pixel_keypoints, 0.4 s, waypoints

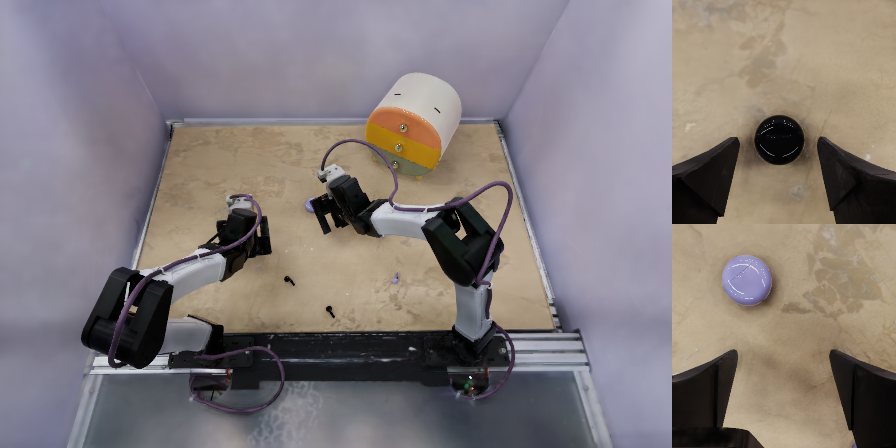R 2 -31 1057, -35 -22 91, 86 -46 22, 90. L -238 53 1022, -8 -25 96, 99 -11 6, 75. Camera 950, 0 -49 -87

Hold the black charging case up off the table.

R517497500 L410552513431526511399533511
